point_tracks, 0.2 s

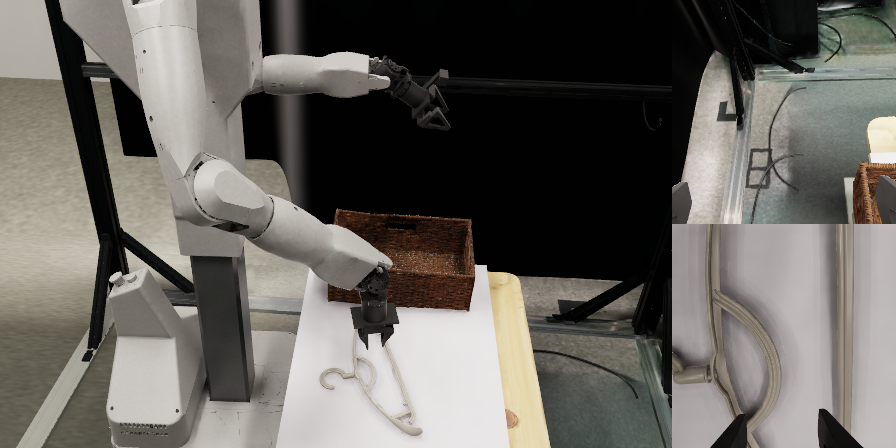R 90 276 1698, 4 81 59, 99 -10 8, 34. L 296 -289 1991, 80 49 34, -8 65 -75, 89. Base. Camera 1277, 0 -83 -56
0: (374.4, 304.6, 1.627)
1: (363.3, 344.3, 1.696)
2: (386.1, 341.7, 1.700)
10: (411.0, 93.5, 1.950)
11: (445.5, 129.0, 1.949)
12: (444.1, 107.1, 2.032)
base: (0.000, 0.000, 0.000)

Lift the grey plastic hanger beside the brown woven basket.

0: (374.6, 306.7, 1.631)
1: (362.7, 346.8, 1.698)
2: (385.5, 344.0, 1.703)
